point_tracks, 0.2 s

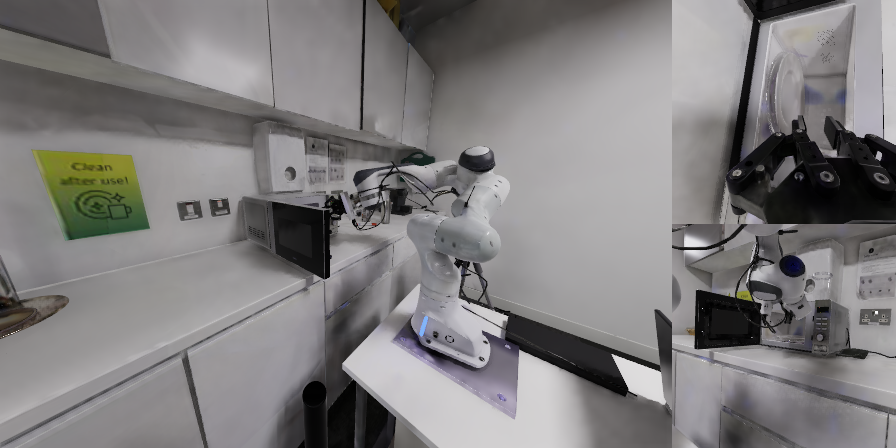R -75 -57 987, -93 29 23, -31 -95 -5, 30. Camera 353, 0 -97 -24
0: (343.2, 205.9, 0.959)
1: (323.1, 217.7, 0.988)
2: (320.1, 208.5, 0.986)

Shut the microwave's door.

0: (336.9, 194.9, 0.889)
1: (317.3, 211.7, 0.905)
2: (312.7, 202.5, 0.910)
